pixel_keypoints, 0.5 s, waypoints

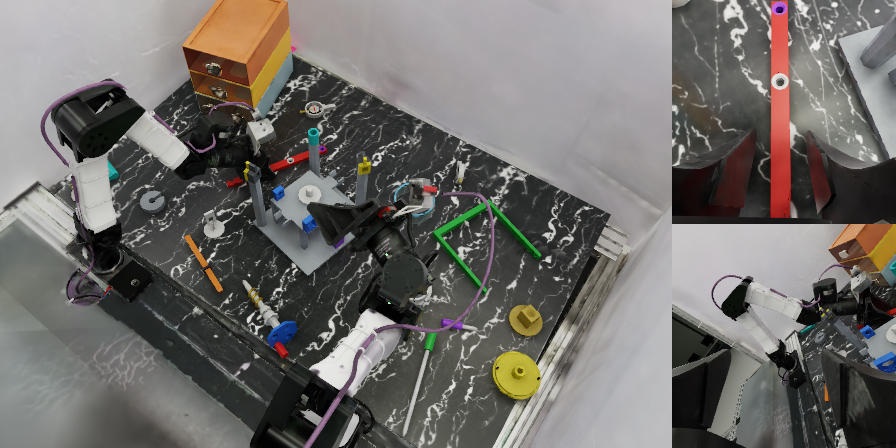R -6 -29 922, -57 -78 26, 43 -1 90, 90. L -161 -138 1361, 78 -5 63, 43 77 -47, 49. Camera 1105, 1 -53 -85

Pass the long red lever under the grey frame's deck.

L388411494434416504431407487
